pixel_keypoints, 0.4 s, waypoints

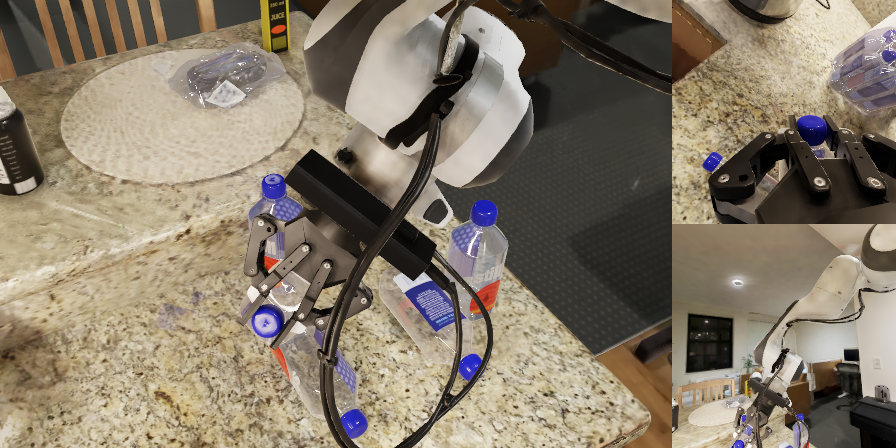R -68 97 691, -58 78 22, -80 -60 0, 32. Camera 741, 0 -74 -67

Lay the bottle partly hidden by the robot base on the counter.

R551548534525688578507684572
